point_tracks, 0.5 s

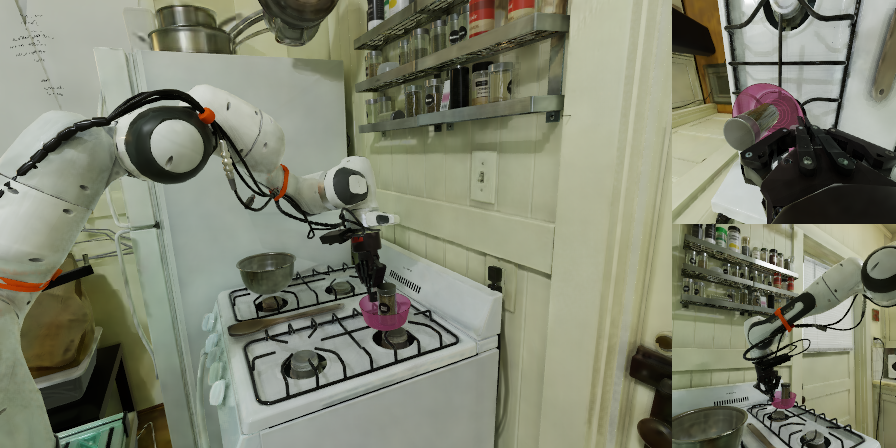R 93 181 863, 13 99 -4, -35 8 93, 3. Camera 468, -6 -97 -22
0: (366.7, 248.7, 0.867)
1: (375.4, 297.2, 0.852)
2: (371.2, 296.2, 0.873)

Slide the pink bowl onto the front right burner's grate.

0: (329.9, 248.0, 0.831)
1: (338.4, 298.5, 0.817)
2: (335.5, 297.5, 0.836)
